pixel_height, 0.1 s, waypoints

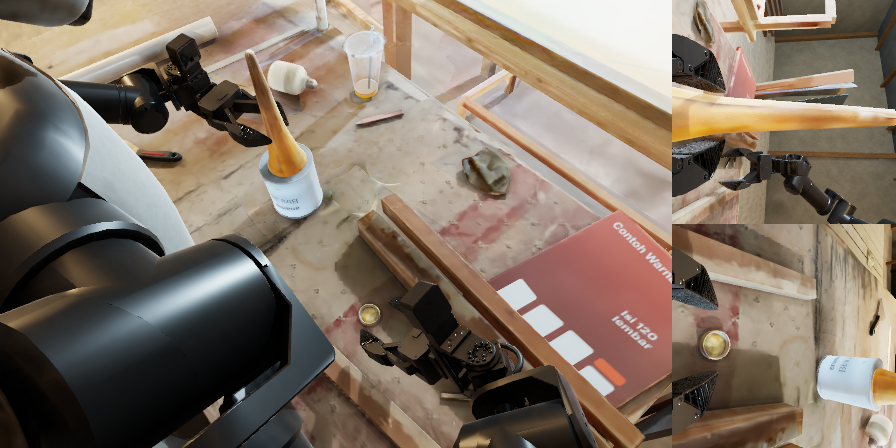R -23 710 272, -55 60 57, 72 0 69, 62. L -185 562 580, 80 0 -59, -59 0 -80, 44. Camera 769, -11 83 55, 99 13 0

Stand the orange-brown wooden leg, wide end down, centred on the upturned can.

R378318059500500500501 L276132206500500501521
